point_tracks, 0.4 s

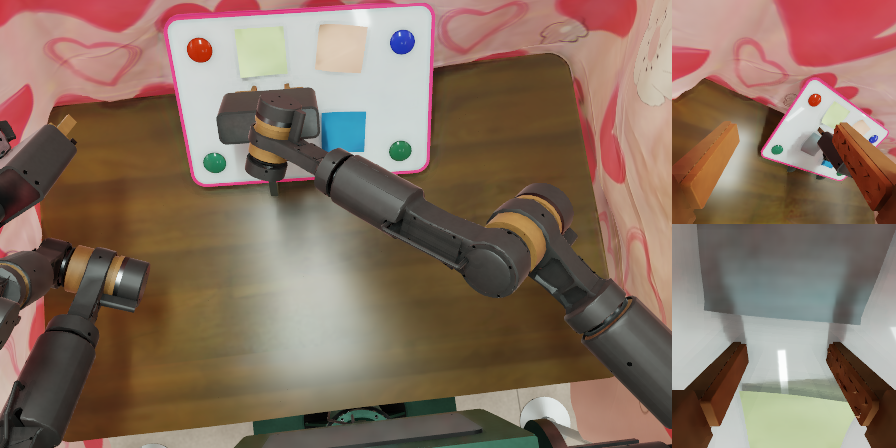R -104 -214 1032, -7 -51 86, -100 8 -3, 44. L -351 -109 791, 11 -63 77, 82 -38 -43, 53. Camera 1132, 0 -17 -98
0: (269.2, 118.6, 0.929)
1: (290.9, 89.4, 1.033)
2: (250.9, 92.3, 1.031)
10: (1.0, 193.0, 0.698)
11: (70.0, 122.2, 0.775)
12: (33.0, 148.5, 0.807)

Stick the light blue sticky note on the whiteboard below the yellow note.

0: (269.8, 123.1, 0.933)
1: (291.0, 93.4, 1.036)
2: (251.5, 96.5, 1.035)
10: (1.1, 192.9, 0.698)
11: (69.9, 122.3, 0.776)
12: (33.3, 148.3, 0.807)
